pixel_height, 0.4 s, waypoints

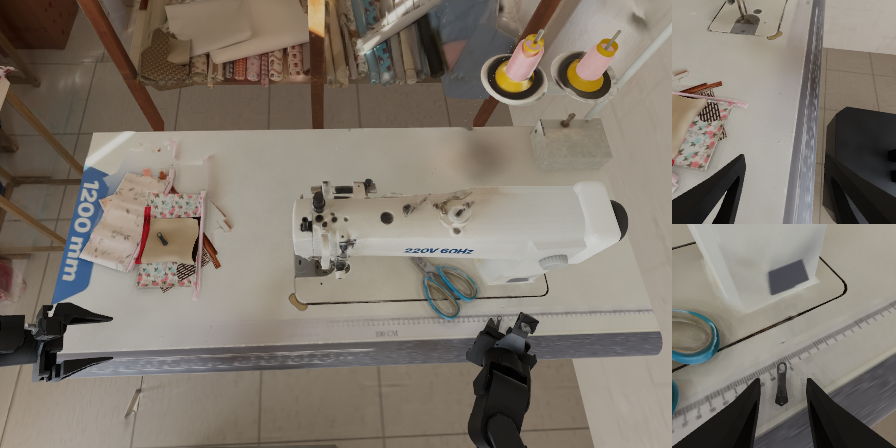R 340 812 135, 33 62 71, 90 0 -43, 36. L -358 709 98, 77 62 17, 21 0 -98, 61. Base. Camera 827, 3 92 40, 100 -3 0

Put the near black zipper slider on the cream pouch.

R499328014501500499472 L104339118500500500501 B500500500
